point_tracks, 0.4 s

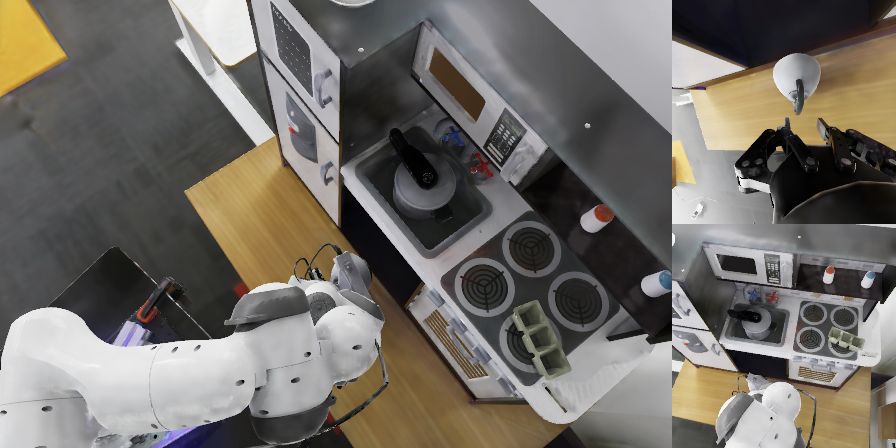R -26 175 1408, 2 3 100, 43 90 -3, 50. Camera 1056, 0 -31 -95
0: (324.0, 296.6, 1.288)
1: (320.0, 279.3, 1.409)
2: (331.7, 304.0, 1.407)

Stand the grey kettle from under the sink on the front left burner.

0: (326.3, 293.9, 1.312)
1: (321.4, 278.3, 1.434)
2: (333.3, 302.3, 1.430)
